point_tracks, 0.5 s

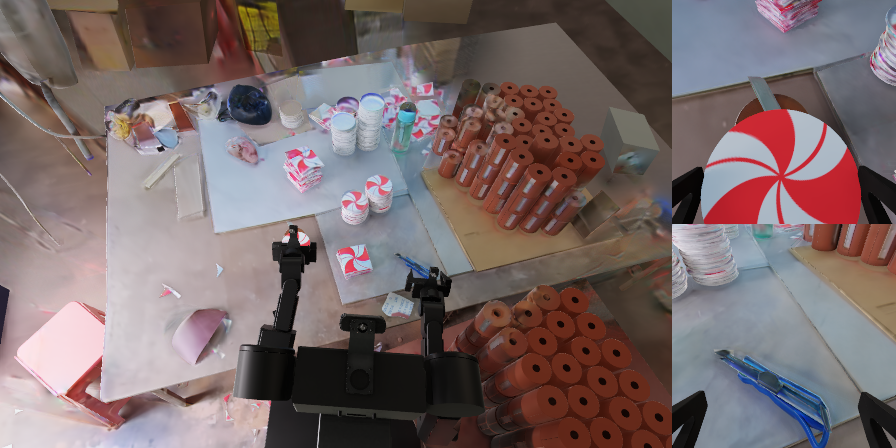R 308 169 1410, 7 -59 80, 100 8 -3, 99. L -138 70 1409, -2 -35 94, 100 1 3, 97. Camera 1384, 2 -53 -85
0: (429.9, 299.2, 1.313)
1: (408.6, 271.9, 1.412)
2: (443.5, 274.8, 1.408)
10: (293.2, 259.7, 1.296)
11: (312.9, 244.8, 1.410)
12: (278.6, 244.4, 1.407)

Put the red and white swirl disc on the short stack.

10: (308.0, 245.8, 1.311)
11: (327.4, 233.2, 1.421)
12: (298.7, 229.9, 1.425)
